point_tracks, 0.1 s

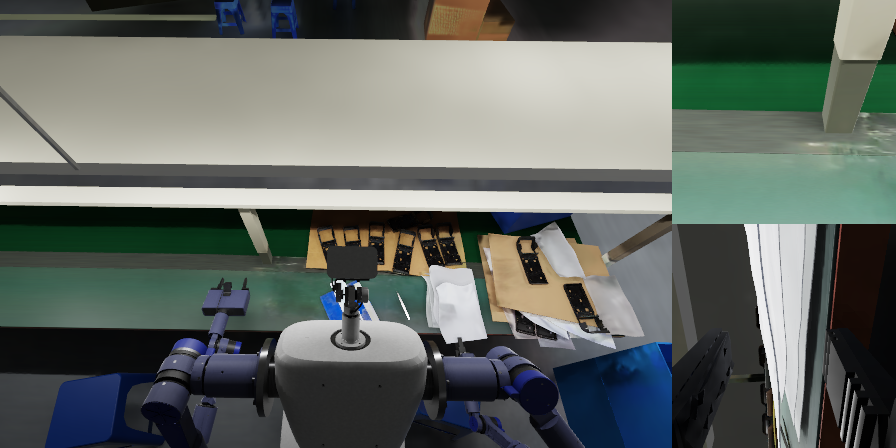R 495 477 1319, 2 -79 61, 0 61 79, 30. L -397 223 1274, 0 -59 80, 100 0 0, 82. Camera 1398, 0 -52 -85
0: (465.2, 374.1, 1.246)
1: (460.5, 340.2, 1.299)
2: (456.8, 344.2, 1.339)
10: (225.7, 305.8, 1.177)
11: (247.2, 281.4, 1.274)
12: (221.0, 281.3, 1.274)

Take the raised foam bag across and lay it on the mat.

0: (464.5, 370.7, 1.252)
1: (459.9, 337.1, 1.306)
2: (456.2, 341.1, 1.345)
